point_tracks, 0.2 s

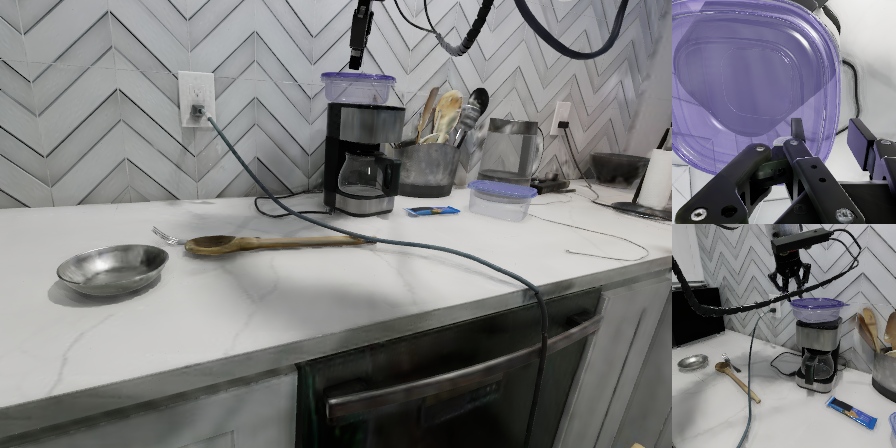R 41 -335 775, -15 83 53, -16 51 -85, 38. Camera 257, 6 -95 -31
0: (367.4, -5.1, 0.711)
1: (357.5, 60.2, 0.800)
2: (354.4, 64.2, 0.751)

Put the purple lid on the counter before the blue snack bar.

0: (367.2, 1.2, 0.713)
1: (358.1, 65.9, 0.801)
2: (354.0, 70.0, 0.752)
